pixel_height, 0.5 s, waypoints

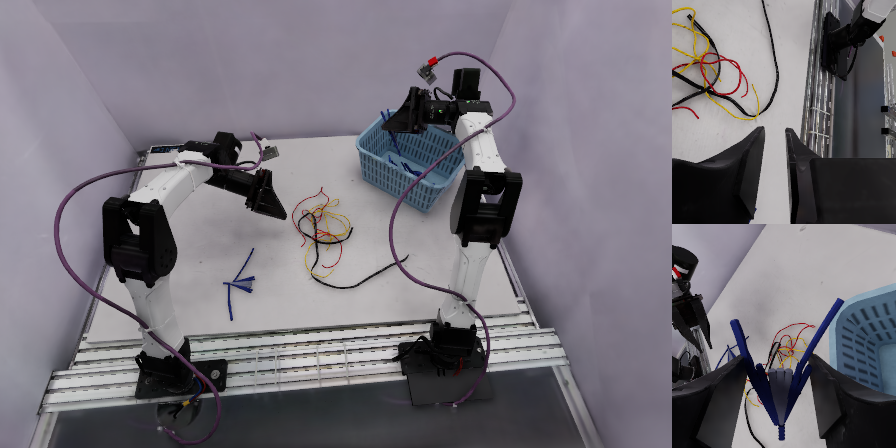R 131 588 714, -90 23 37, 43 64 64, 52. L -141 679 503, 92 37 -13, 17 -68 -71, 20. Camera 864, -1 82 57, 100 1 0

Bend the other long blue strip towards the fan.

R413128250529500464493 L257238138530533538501
